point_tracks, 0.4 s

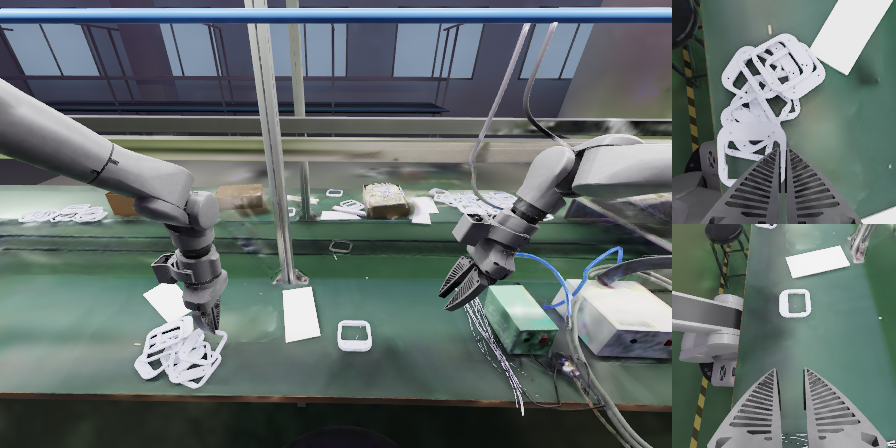R 259 174 627, -41 79 46, -1 -50 86, 32. L -303 254 663, -10 84 53, 14 -51 85, 6. Base. Camera 627, 0 -86 -51
0: (481.9, 261.3, 0.573)
1: (452.3, 307.8, 0.605)
2: (444.0, 291.0, 0.650)
10: (204.9, 293.0, 0.600)
11: (215.0, 323.4, 0.674)
12: (209.4, 332.3, 0.652)
base: (0.000, 0.000, 0.000)

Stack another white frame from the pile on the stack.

0: (481.9, 261.2, 0.573)
1: (452.4, 307.8, 0.604)
2: (444.0, 290.9, 0.650)
10: (217.7, 288.1, 0.605)
11: (226.6, 318.8, 0.679)
12: (223.5, 325.7, 0.662)
